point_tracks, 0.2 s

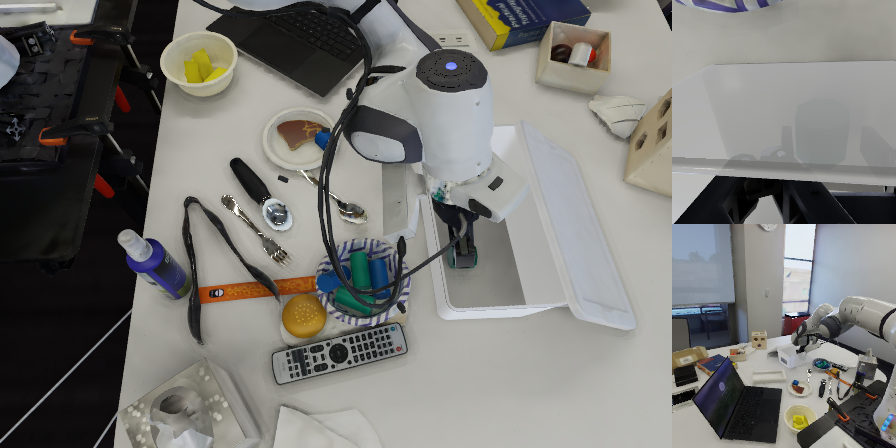R 204 41 705, 24 58 77, 5 -80 59, 53. Camera 689, 0 -45 -89
0: (458.9, 203.3, 0.612)
1: (463.0, 268.1, 0.684)
2: (457.6, 230.8, 0.727)

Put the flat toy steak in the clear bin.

0: (464.2, 200.5, 0.603)
1: (467.2, 267.1, 0.674)
2: (461.8, 229.7, 0.717)
